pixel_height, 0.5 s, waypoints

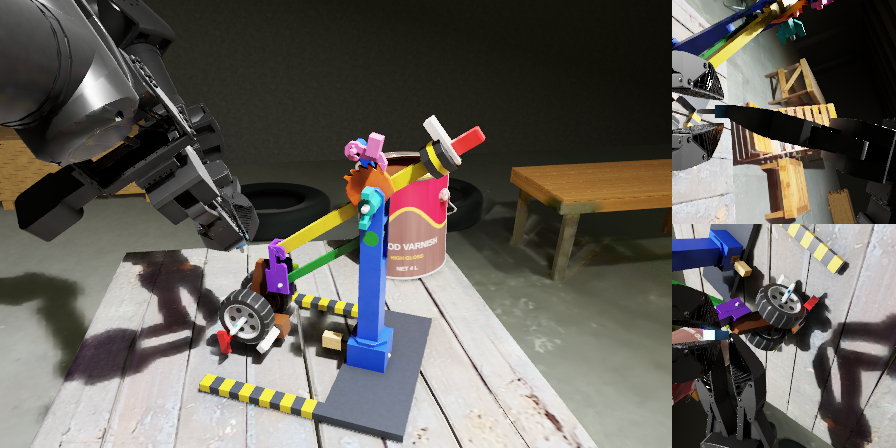R -126 274 565, 27 77 58, -50 -40 77, 10. L -128 288 584, 47 18 -86, -86 29 -42, 23. Camera 467, 0 41 91, 100 0 0

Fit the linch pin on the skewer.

R235236193500500500490 L223216189500500500501
